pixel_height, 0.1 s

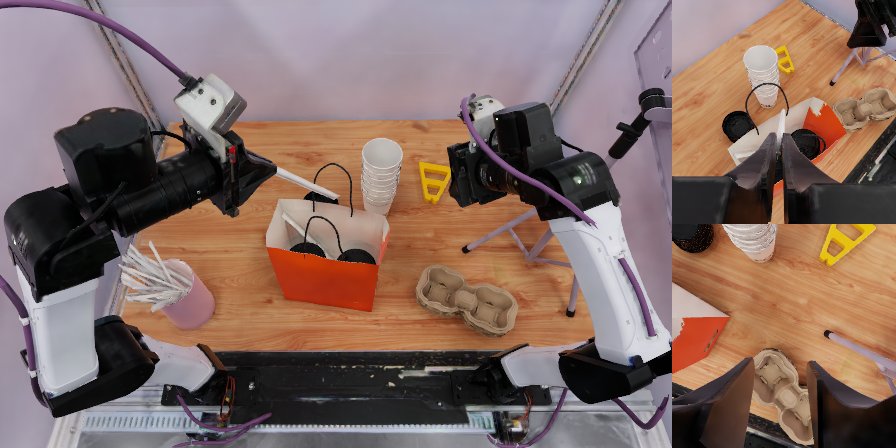R 216 604 445, -27 70 67, 93 -1 38, 37. L -98 422 346, 69 25 67, 70 0 -72, 4. Camera 945, -2 85 52, 100 2 0

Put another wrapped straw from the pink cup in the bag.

R464185341500500500499 L285169486485505511497
